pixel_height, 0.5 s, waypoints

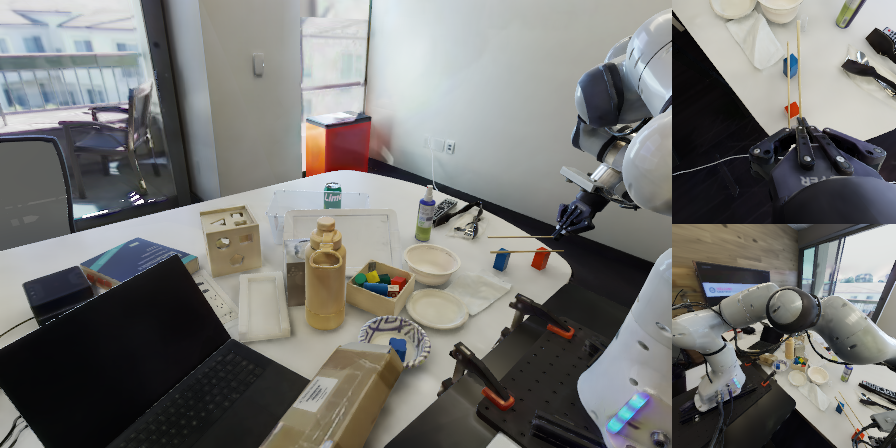R 656 530 948, -47 88 -3, -7 -1 100, 3. Camera 632, 1 47 88, 100 -3 0

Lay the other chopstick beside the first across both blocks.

R558241083499499500497
